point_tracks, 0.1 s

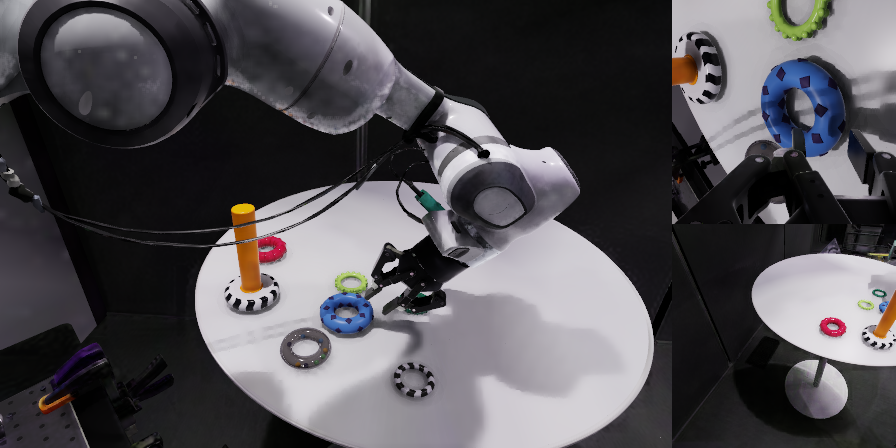R 74 130 667, -63 59 50, 73 66 14, 38. Camera 491, -1 -88 -48
0: (432.6, 262.3, 0.607)
1: (367.1, 289.6, 0.662)
2: (391.5, 311.2, 0.671)

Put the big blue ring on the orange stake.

0: (425.7, 266.7, 0.616)
1: (362.4, 294.2, 0.672)
2: (387.1, 315.0, 0.681)
